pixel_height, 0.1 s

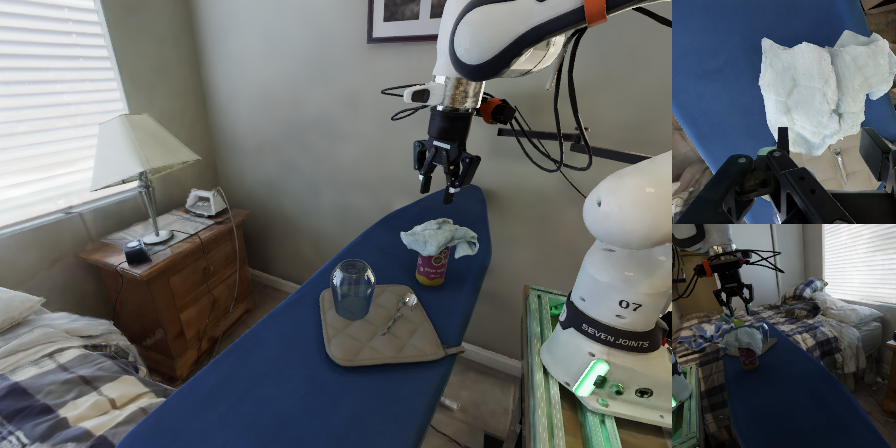R 198 231 617, -5 100 4, 53 6 -84, 56. Camera 435, -1 43 90, 100 2 0

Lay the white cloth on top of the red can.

R445178237501500498501
